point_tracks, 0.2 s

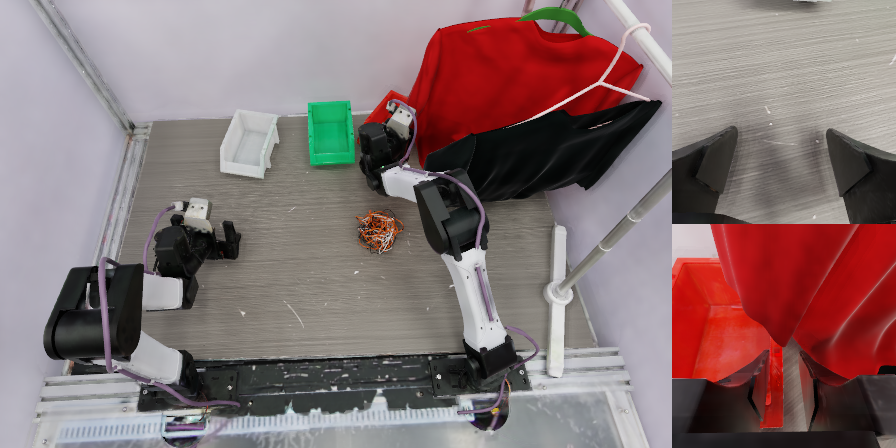R 190 -225 1075, 59 -60 54, 81 49 -33, 29. L -288 20 987, 19 -60 78, 98 12 -15, 89. Camera 902, -1 -48 -88
0: (383.1, 163.2, 1.010)
1: (398.7, 136.4, 1.083)
2: (414.5, 144.0, 1.067)
10: (197.0, 265.1, 0.894)
11: (240.3, 234.9, 0.979)
12: (199.0, 229.3, 0.995)

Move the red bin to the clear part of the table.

0: (381.8, 162.1, 1.009)
1: (401.4, 136.3, 1.076)
2: (407.8, 139.6, 1.070)
10: (197.0, 265.0, 0.894)
11: (240.3, 234.9, 0.979)
12: (199.0, 229.3, 0.995)
